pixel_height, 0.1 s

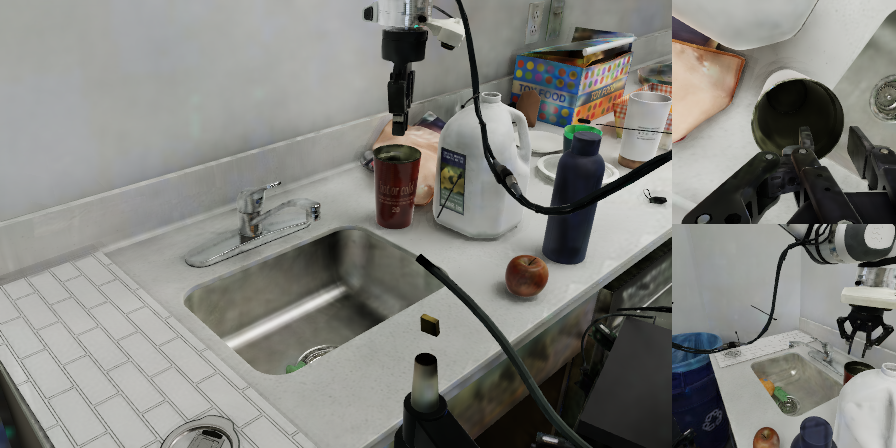R 112 353 1019, 0 100 -8, -26 -8 -96, 32. Camera 550, 0 47 88, 100 0 0

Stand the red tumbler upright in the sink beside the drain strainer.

R399113203497496502499
